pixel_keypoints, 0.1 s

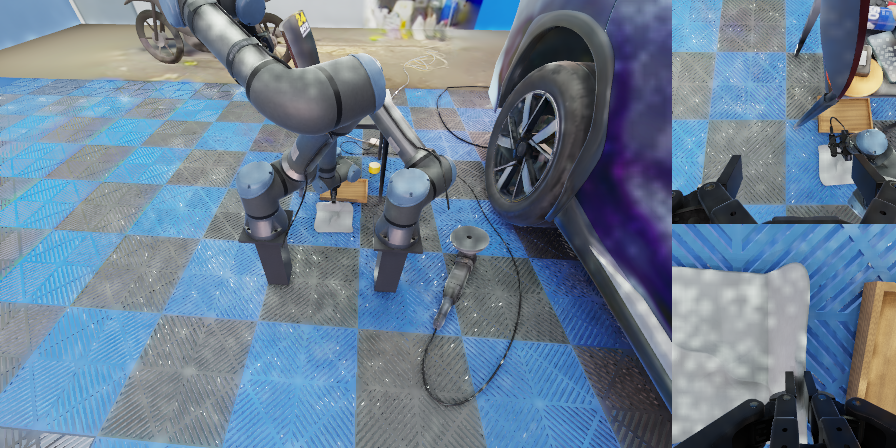R -12 -125 1483, 0 65 76, 2 -76 65, 9. L -273 -556 944, 5 24 97, 100 4 -6, 87. Camera 1054, 0 -68 -73

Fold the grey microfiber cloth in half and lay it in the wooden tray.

R498437495498462502498461495
